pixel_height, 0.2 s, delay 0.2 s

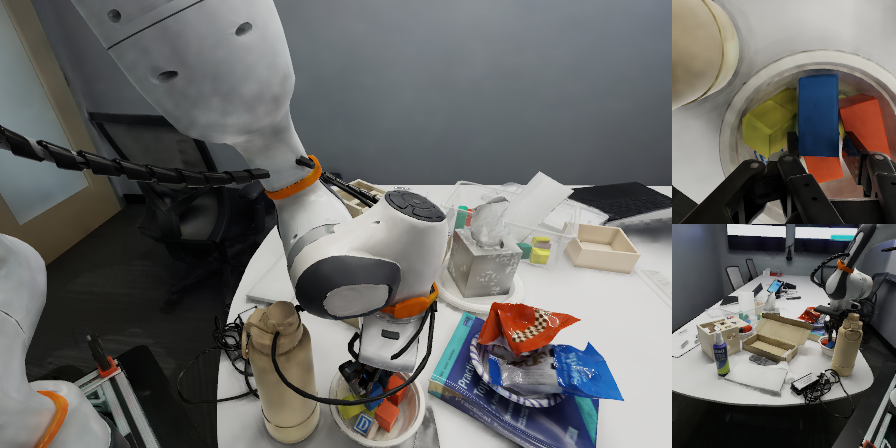R 46 513 316, -10 100 2, 84 7 54, 37. Camera 587, -2 53 85, 100 3 0

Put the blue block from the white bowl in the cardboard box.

R372386074500500500499
